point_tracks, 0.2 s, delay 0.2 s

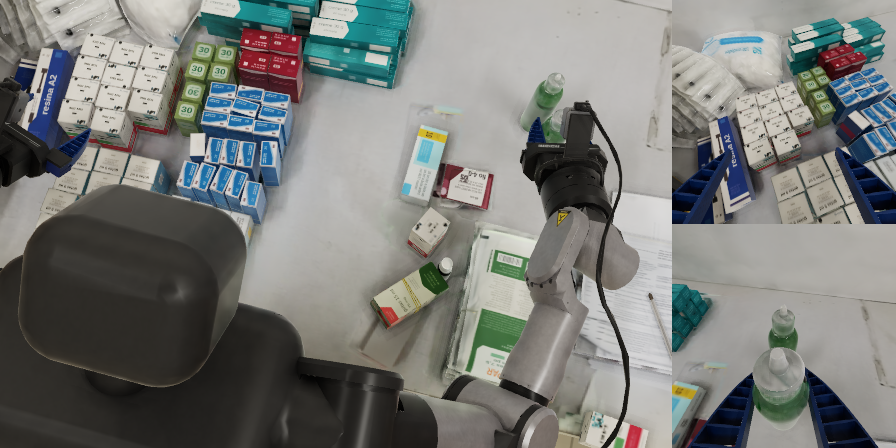R 342 -153 1280, 5 -67 74, 100 5 -2, 43. L -416 -156 1205, 42 -50 76, 85 51 -14, 102. Camera 1338, 0 -29 -96
0: (566.0, 174.3, 1.191)
1: (533.4, 126.0, 1.280)
2: (573.7, 127.9, 1.279)
10: (-4.7, 153.9, 1.114)
11: (88.5, 139.3, 1.197)
12: (22.4, 98.7, 1.214)

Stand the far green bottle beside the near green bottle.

0: (589.7, 166.2, 1.231)
1: (580.9, 121.1, 1.321)
2: (593.1, 123.7, 1.320)
